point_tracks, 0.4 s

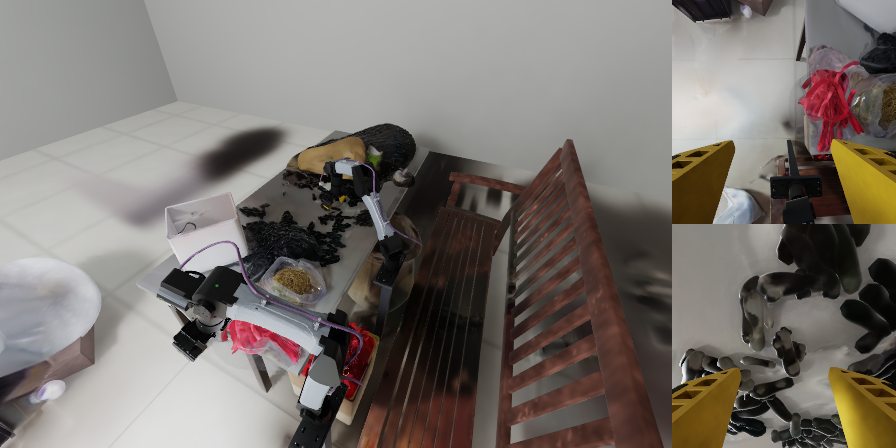R -6 -110 1551, -6 71 70, 71 -46 53, 83. L -307 258 694, -38 55 74, 48 -57 67, 93. Camera 950, 0 -77 -64
0: (336.3, 185.7, 1.467)
1: (328.0, 207.7, 1.523)
2: (341.7, 199.7, 1.578)
10: (211.6, 314.8, 0.605)
11: (225.9, 312.7, 0.732)
12: (189.5, 351.0, 0.656)

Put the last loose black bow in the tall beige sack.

0: (336.3, 190.5, 1.483)
1: (328.1, 212.0, 1.540)
2: (341.7, 203.7, 1.595)
10: (211.6, 314.8, 0.605)
11: (226.0, 312.6, 0.732)
12: (189.5, 350.9, 0.656)
